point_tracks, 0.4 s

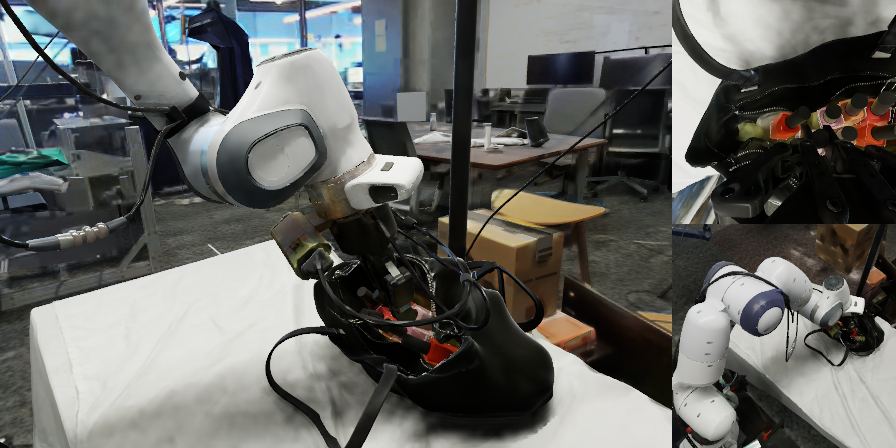R 85 114 613, 40 84 37, -29 -27 92, 17. Camera 421, -4 -95 -31
0: (367.0, 235.0, 0.568)
1: (407.2, 317.5, 0.596)
2: (395.3, 305.0, 0.630)

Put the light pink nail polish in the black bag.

0: (373.2, 239.5, 0.574)
1: (407.4, 318.4, 0.611)
2: (400.9, 311.5, 0.629)
